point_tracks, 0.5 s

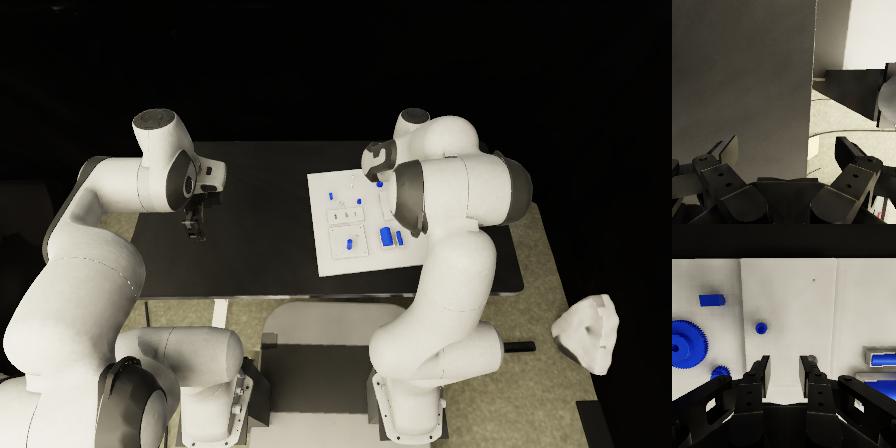R 196 -104 1283, 0 50 87, 13 86 -50, 27. L -317 -6 977, -1 54 84, 3 84 -54, 85. Camera 1140, 1 -50 -86
0: (403.4, 167.7, 1.179)
1: (396.6, 185.2, 1.295)
2: (399.5, 197.4, 1.271)
10: (189.5, 191.2, 0.875)
11: (200.8, 240.3, 0.949)
12: (207.1, 203.6, 1.005)

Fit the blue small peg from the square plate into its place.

0: (410.4, 163.4, 1.209)
1: (402.8, 180.9, 1.324)
2: (405.9, 192.8, 1.301)
